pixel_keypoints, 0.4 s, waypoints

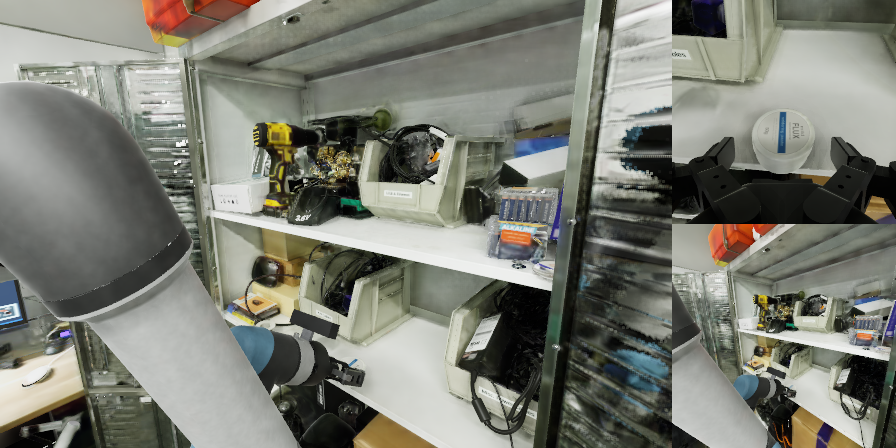R 13 293 679, 51 40 76, 80 11 -59, 85. Camera 473, -3 -98 -21

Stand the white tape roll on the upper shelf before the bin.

R483710544496704534534730542
